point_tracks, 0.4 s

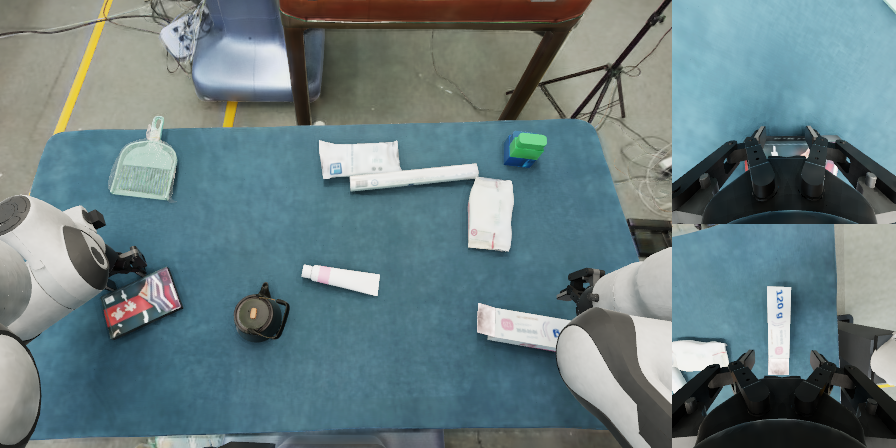R 378 164 668, 2 38 93, -17 91 -37, 80. L -450 116 866, 3 39 92, 89 -43 15, 56. Camera 864, -1 -38 -92
0: (609.7, 310.6, 0.557)
1: (564.4, 294.0, 0.686)
2: (566.6, 354.8, 0.649)
10: (92.9, 260.8, 0.756)
11: (142.9, 270.2, 0.872)
12: (108.4, 286.3, 0.861)

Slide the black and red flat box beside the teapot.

0: (609.6, 310.7, 0.557)
1: (564.4, 294.1, 0.686)
2: (566.6, 355.0, 0.649)
10: (67.2, 248.4, 0.681)
11: (124.7, 259.9, 0.798)
12: (86.0, 276.7, 0.786)
